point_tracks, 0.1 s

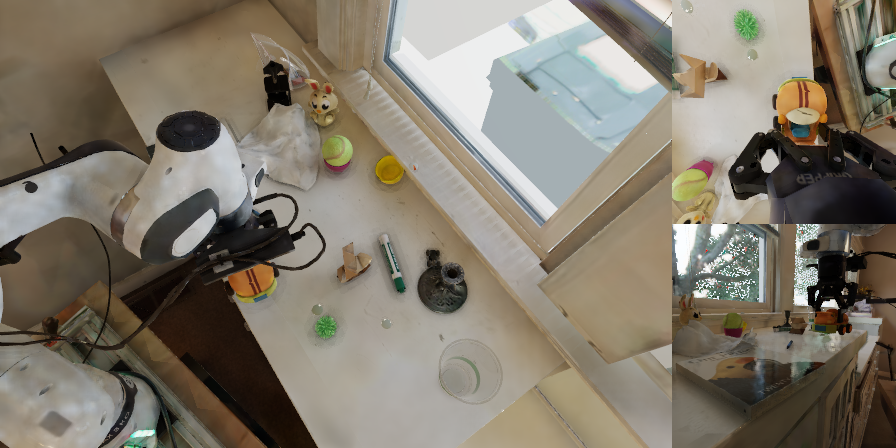R -164 55 801, 0 47 88, -92 36 -19, 66. Camera 811, 1 -46 -89
0: (229.9, 223.4, 0.695)
1: (266.7, 246.3, 0.809)
2: (220.8, 264.1, 0.793)

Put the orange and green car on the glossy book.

0: (213.8, 194.4, 0.697)
1: (241.7, 224.6, 0.808)
2: (216.9, 233.5, 0.799)
